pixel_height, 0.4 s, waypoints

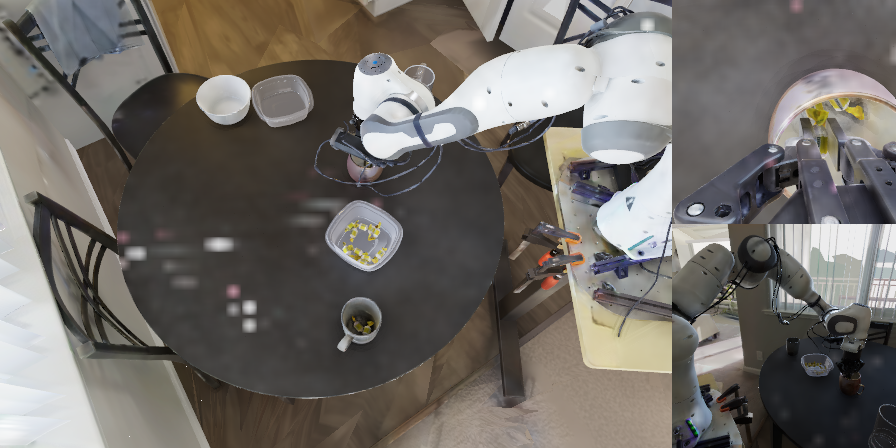R 83 975 690, 2 100 0, -88 2 48, 14. Camera 1053, -1 89 46, 100 1 0

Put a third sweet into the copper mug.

R366164072500500503486
